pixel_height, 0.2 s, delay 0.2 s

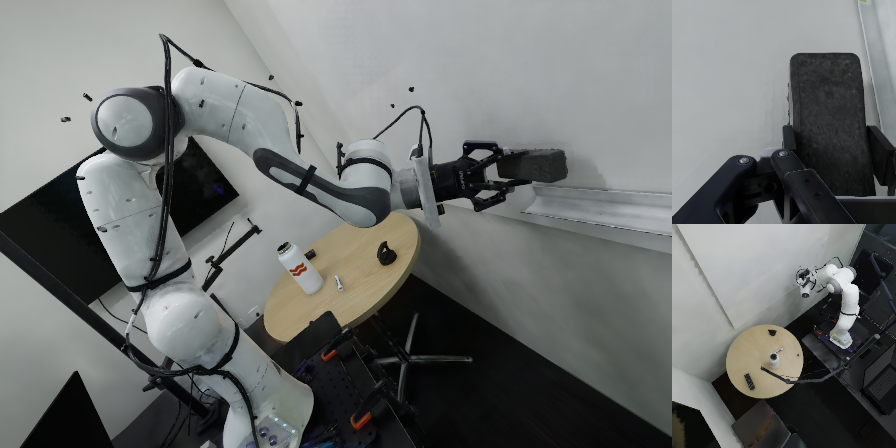R 203 313 576, 91 20 -36, -26 96 -13, 48. Camera 647, -23 36 91, 85 53 0

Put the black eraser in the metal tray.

R557164345498496503460
